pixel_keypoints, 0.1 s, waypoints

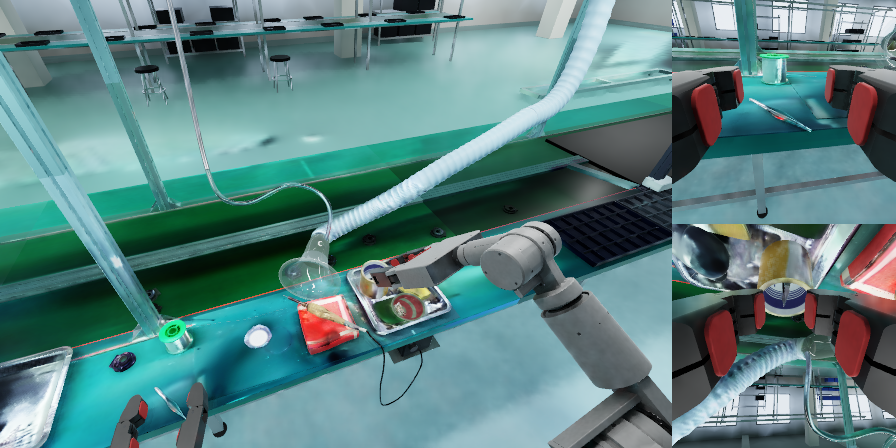R 139 129 895, -39 23 89, -81 38 -45, 58. L -367 385 702, -17 -55 82, 98 -11 13, 106. Base. Camera 789, -1 -77 -63

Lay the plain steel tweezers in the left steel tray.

R577557485566553495536579478 L317853501362754498306768502 B500500500
